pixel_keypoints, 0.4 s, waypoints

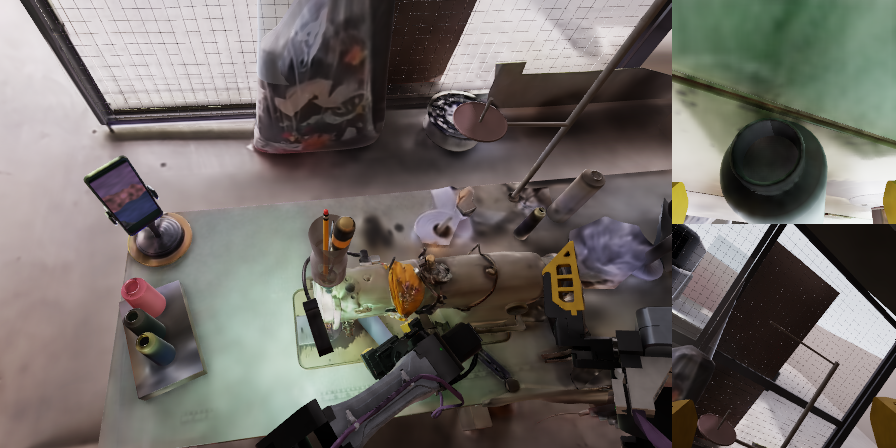R 235 21 303, -2 -98 20, 84 -13 -54, 76. L 110 251 820, -27 3 96, -84 48 -25, 84. Camera 852, 5 -51 -86

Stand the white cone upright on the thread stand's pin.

R824785501724547504872531495 L577703502532700502572657502
